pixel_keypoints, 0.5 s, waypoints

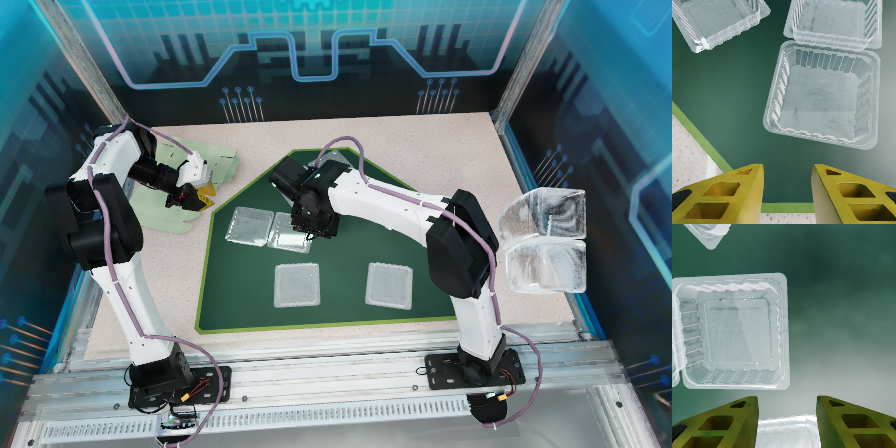R -52 8 844, -11 28 95, 97 22 5, 29. L -304 -63 886, 68 34 64, 4 87 -50, 25. Camera 824, 0 -53 -85

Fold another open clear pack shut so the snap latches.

R481482500466502500489510500 L326434505374479497376453503
